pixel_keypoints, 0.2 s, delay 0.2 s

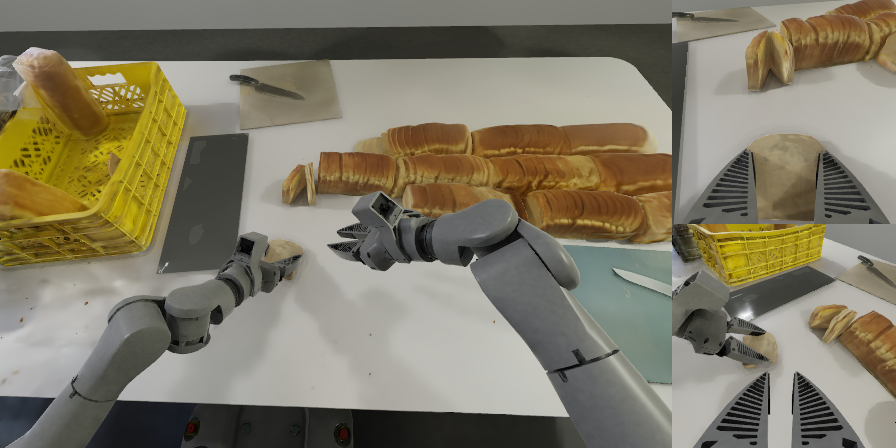R 5 36 642, -57 6 82, 53 -73 42, 31. L -137 74 773, 27 -21 94, 94 29 -20, 85. Camera 721, -3 -51 -86

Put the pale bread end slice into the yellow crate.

R540524500495540498510510502 L415561468456539474421525468
